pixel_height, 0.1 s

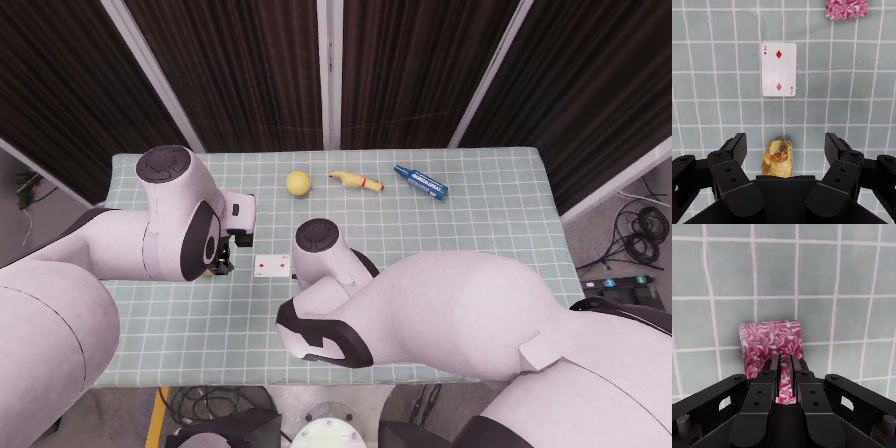R -33 865 163, -1 99 -15, 1 -15 -99, 10. L -224 741 258, 0 100 -1, 2 -1 -100, 70. Camera 894, 0 92 39, 100 0 0

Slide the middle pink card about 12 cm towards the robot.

R321304023500502499501 L204252209501501500499
